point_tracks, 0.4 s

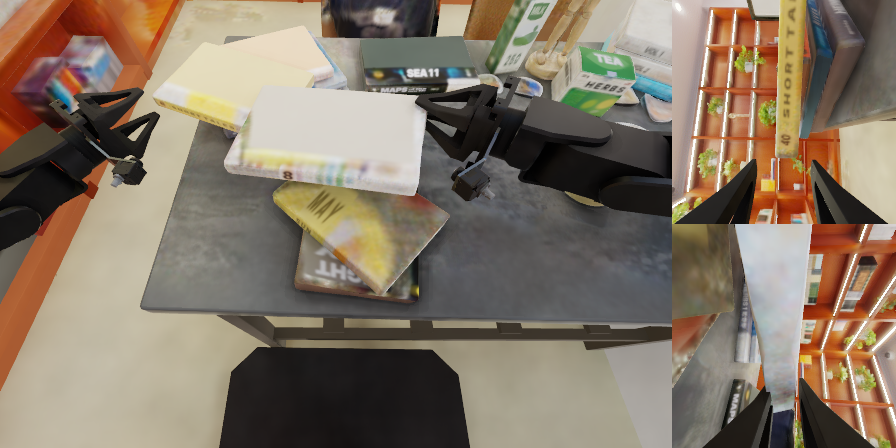R 113 -148 384, -86 -41 31, -6 -51 -86, 20. L -294 -179 456, 60 -71 37, 0 47 88, 42. Base. Camera 387, 0 -47 -88
0: (522.3, 139.2, 0.347)
1: (421.3, 121.6, 0.401)
2: (427.1, 95.6, 0.367)
10: (70.4, 155.7, 0.411)
11: (154.3, 122.1, 0.483)
12: (131.0, 89.1, 0.429)
base: (0.000, 0.000, 0.000)

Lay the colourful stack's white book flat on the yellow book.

0: (540.6, 174.8, 0.354)
1: (439.8, 150.3, 0.401)
2: (443.1, 138.9, 0.384)
10: (70.5, 155.9, 0.412)
11: (154.5, 122.4, 0.484)
12: (130.9, 89.0, 0.429)
